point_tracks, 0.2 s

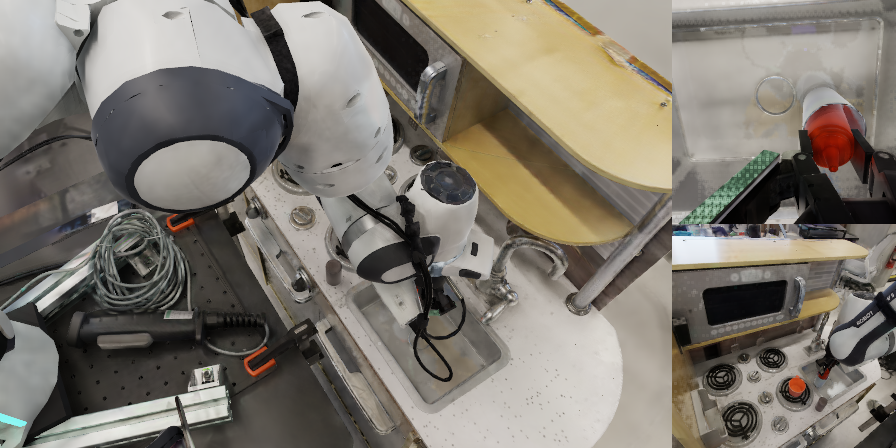R 141 128 940, 1 53 85, -50 -73 46, 33. Camera 883, 0 -53 -85
0: (427.7, 266.0, 0.838)
1: (427.0, 310.8, 0.928)
2: (409.5, 286.4, 0.952)

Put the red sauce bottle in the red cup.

0: (427.0, 265.7, 0.837)
1: (420.5, 303.0, 0.934)
2: (413.6, 293.5, 0.944)
